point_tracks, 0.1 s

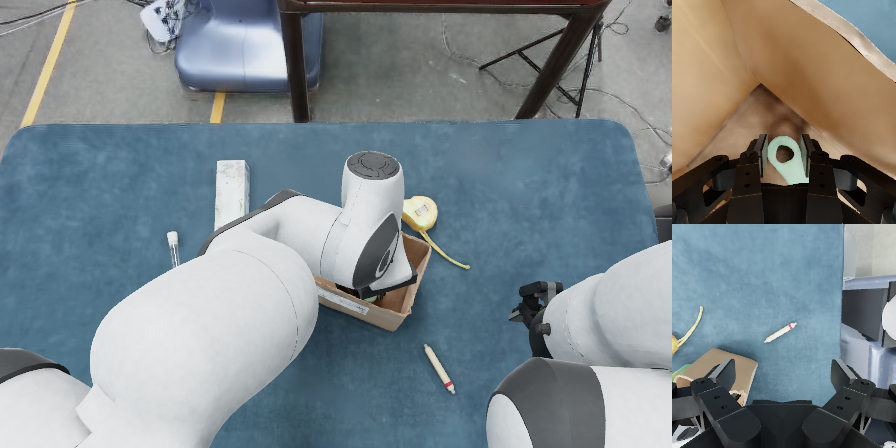R 229 163 554, -2 39 92, -6 92 -39, 85. L 64 130 835, 5 63 77, -95 27 -16, 30. Camera 873, 1 -39 -92
0: (570.4, 340.8, 0.443)
1: (517.6, 313.2, 0.574)
2: (526.0, 401.0, 0.533)
10: (371.1, 256.5, 0.742)
11: (357.5, 297.6, 0.831)
12: (382.5, 289.8, 0.839)

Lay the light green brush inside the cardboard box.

10: (372.0, 255.0, 0.750)
11: (368.0, 293.1, 0.842)
12: (378.2, 289.8, 0.845)
